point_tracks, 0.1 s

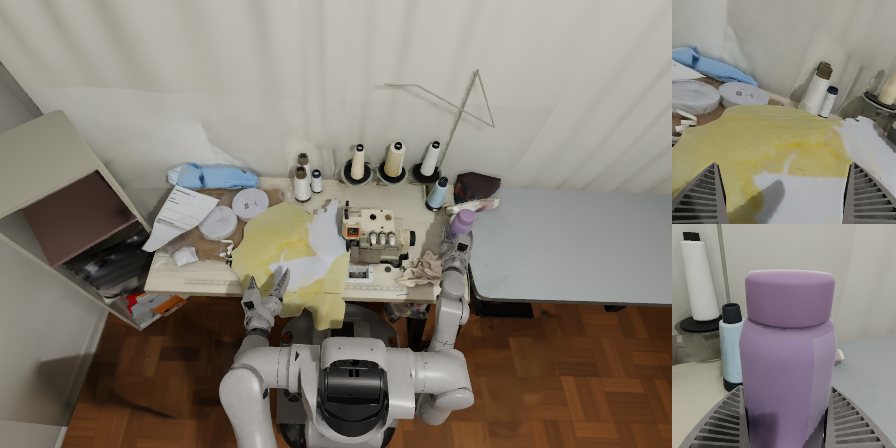R 450 24 1387, 31 -56 77, 94 30 -17, 77. L -223 175 1279, 1 -60 80, 96 -23 -19, 119. Camera 1324, 2 -52 -85
0: (455.7, 250.3, 1.295)
1: (444.9, 226.5, 1.396)
2: (471.1, 234.5, 1.379)
10: (264.4, 302.4, 1.182)
11: (289.4, 271.3, 1.266)
12: (251.6, 279.6, 1.292)

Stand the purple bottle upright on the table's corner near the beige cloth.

0: (459.4, 246.1, 1.260)
1: (449.6, 222.0, 1.358)
2: (473.7, 229.3, 1.344)
